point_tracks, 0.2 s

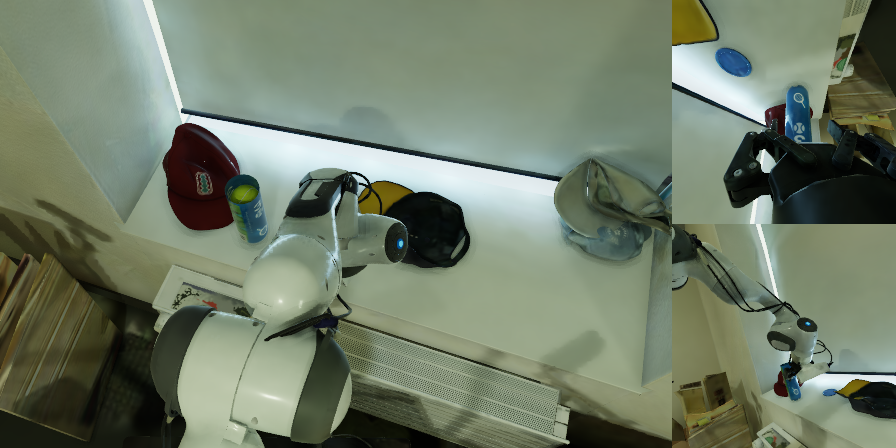R -103 3 1274, -60 -8 80, -56 75 -35, 87. Camera 1282, 0 -46 -89
0: (320.5, 230.3, 1.179)
1: (302.8, 207.2, 1.293)
2: (273.3, 244.4, 1.255)

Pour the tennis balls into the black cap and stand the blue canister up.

0: (320.3, 232.9, 1.200)
1: (298.2, 204.6, 1.304)
2: (268.4, 241.0, 1.265)
